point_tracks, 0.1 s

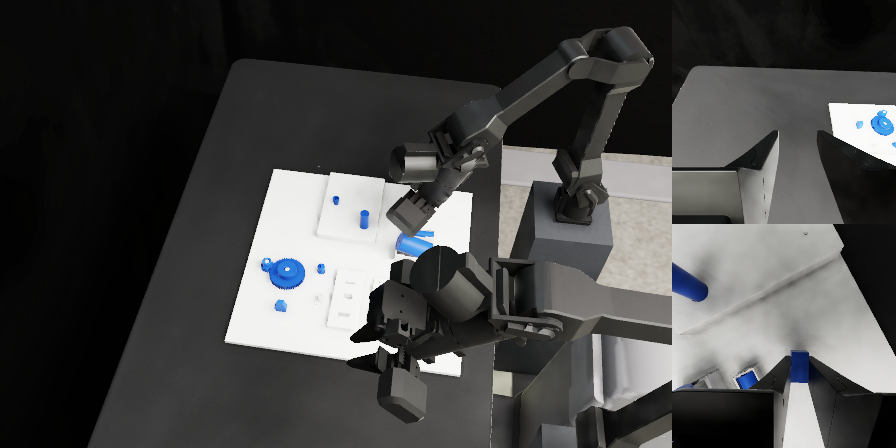R 145 -24 1374, -27 42 87, 62 -61 49, 9. L 27 152 913, -77 30 56, 13 -79 60, 29. Camera 1096, 0 -62 -79
0: (442.2, 179.5, 1.270)
1: (411.5, 215.4, 1.367)
2: (420.6, 205.7, 1.381)
10: (443.3, 328.3, 0.846)
11: (360.8, 332.5, 0.928)
12: (356.2, 368.8, 0.898)

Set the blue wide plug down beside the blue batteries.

0: (442.0, 179.8, 1.270)
1: (408.7, 218.6, 1.362)
2: (423.2, 203.1, 1.385)
10: (443.3, 328.3, 0.846)
11: (360.7, 332.9, 0.927)
12: (356.3, 368.2, 0.899)
